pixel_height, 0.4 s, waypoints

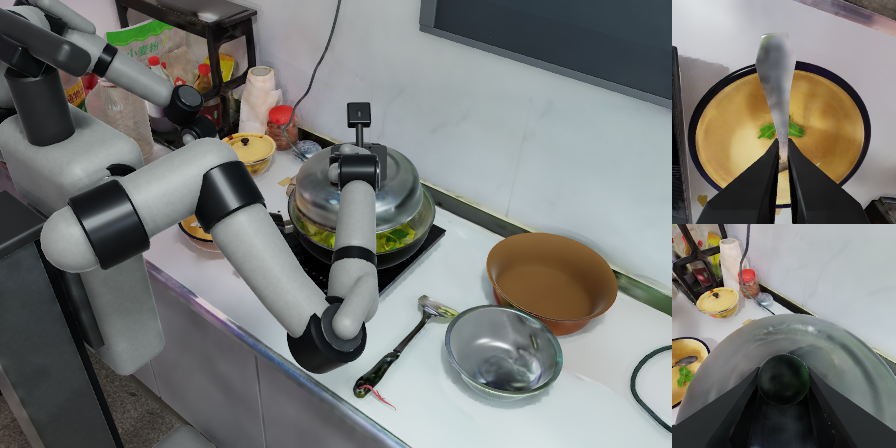R 43 680 1018, -5 47 88, 100 1 5, 41. L -257 844 1056, -7 100 -1, -90 -6 43, 8. Camera 949, 1 64 77, 100 -1 0

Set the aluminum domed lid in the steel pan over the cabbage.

R355158270500500499459 L213211104500500501492
